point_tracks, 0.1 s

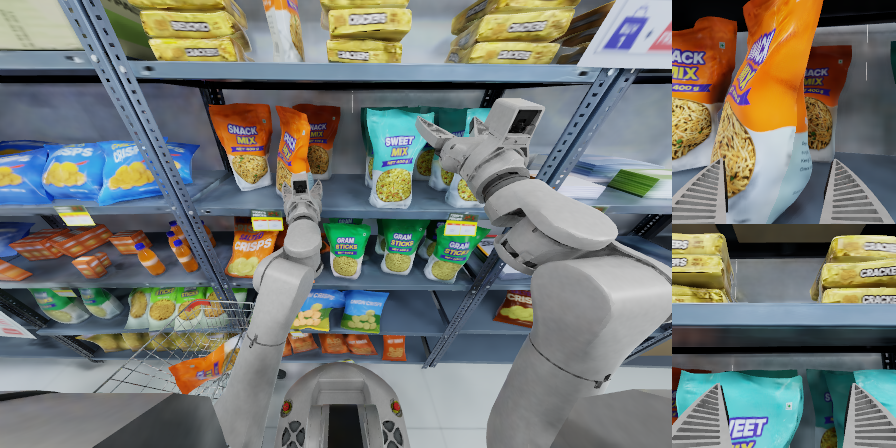R 259 -241 444, 1 -76 65, 100 1 -1, 118. L -113 -132 632, -16 -56 81, 99 -9 13, 100. Base. Camera 299, 0 -84 -54
0: (468.4, 147.4, 0.366)
1: (416.5, 122.0, 0.444)
2: (475.4, 122.3, 0.443)
10: (302.9, 201.3, 0.535)
11: (320.2, 183.7, 0.640)
12: (284.1, 185.8, 0.624)
base: (0.000, 0.000, 0.000)

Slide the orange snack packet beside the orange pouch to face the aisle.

0: (468.3, 147.6, 0.366)
1: (416.1, 122.0, 0.444)
2: (475.6, 122.3, 0.443)
10: (308.5, 200.7, 0.543)
11: (325.4, 183.7, 0.648)
12: (289.9, 185.3, 0.634)
